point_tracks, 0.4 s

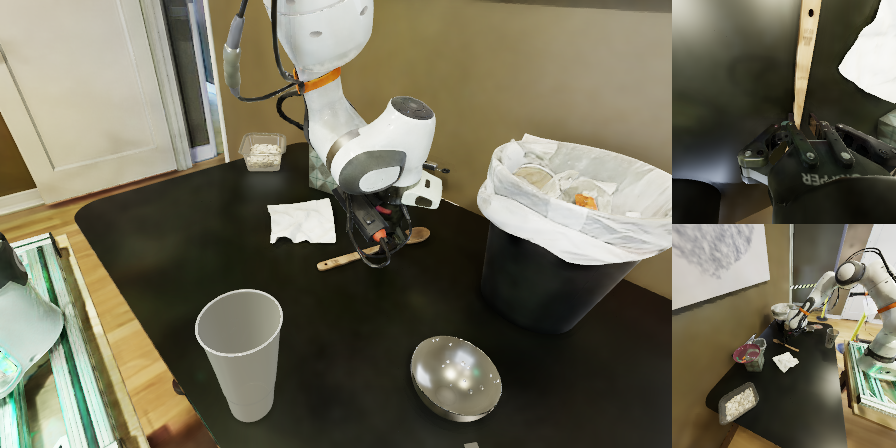R 98 41 799, -5 64 77, -47 -69 55, 31. Camera 497, 5 -83 -56
0: (388.2, 206.4, 0.707)
1: (385.6, 250.6, 0.785)
2: (373.6, 234.3, 0.813)

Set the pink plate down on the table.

0: (382.9, 169.1, 0.699)
1: (382.0, 219.4, 0.772)
2: (366.2, 206.8, 0.797)
